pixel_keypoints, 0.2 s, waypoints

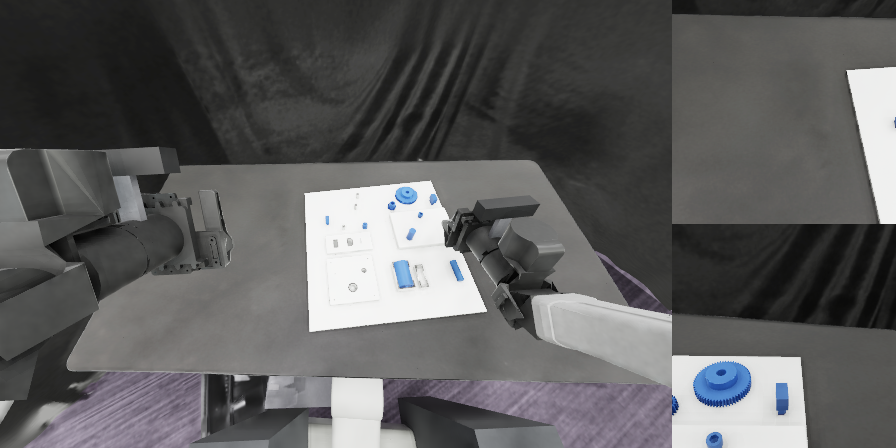R 279 0 560, -9 -65 75, 99 -10 3, 42. L -206 37 375, -1 -25 97, 100 -5 -1, 73. Camera 547, -4 -54 -84

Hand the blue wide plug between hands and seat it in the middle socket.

R647561510605502496633496497 L315590500400532500342537501
